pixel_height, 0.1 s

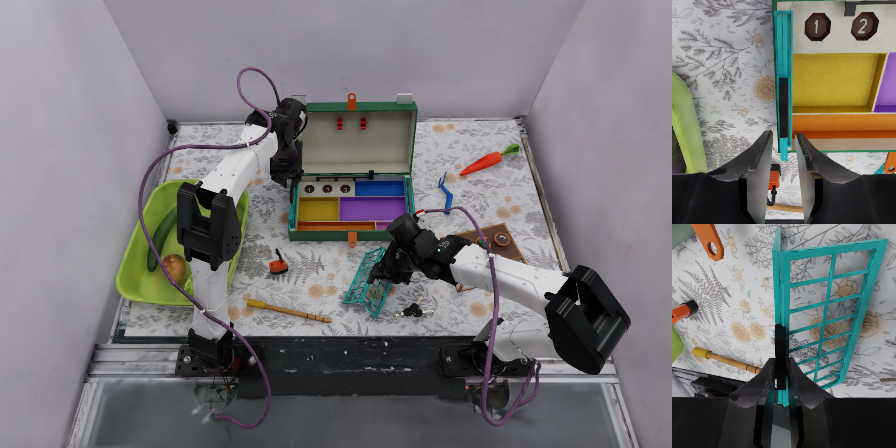R 75 887 399, -39 83 39, 77 53 -35, 8. L -140 830 627, -1 94 34, 100 2 -2, 20. Camera 972, -2 86 52, 100 3 0

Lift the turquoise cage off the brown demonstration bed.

R376271088501500502492 L290182142500500500501
